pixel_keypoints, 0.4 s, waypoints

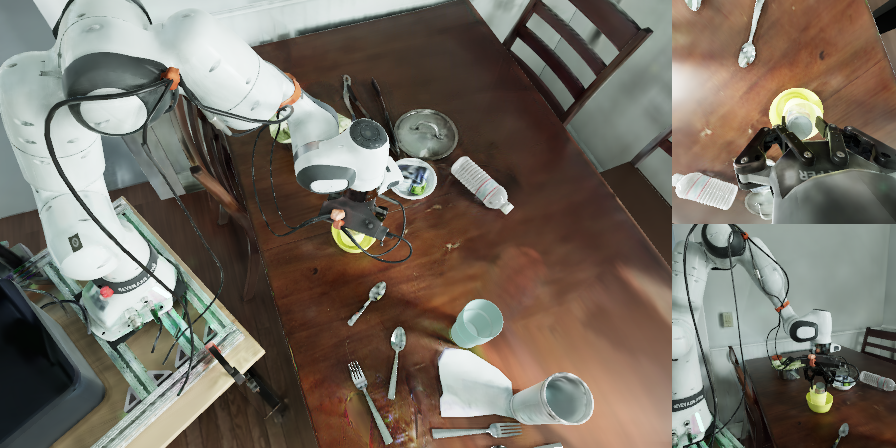R 47 -4 1094, -3 46 89, -94 -32 13, 57. Camera 1066, 2 -46 -89

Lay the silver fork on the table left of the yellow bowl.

R524451455537501457504481462
